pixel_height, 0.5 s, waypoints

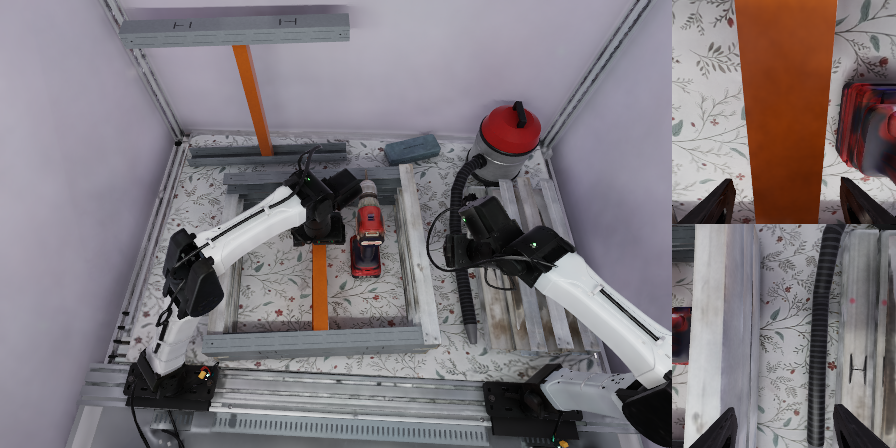R 264 757 362, -8 88 48, 100 5 7, 69. L -46 823 418, 0 99 14, 100 -1 4, 71. Camera 955, -1 87 49, 100 1 0

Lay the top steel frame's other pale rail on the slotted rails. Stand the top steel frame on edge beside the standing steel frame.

R425249190509502507500 L320240131500500500498
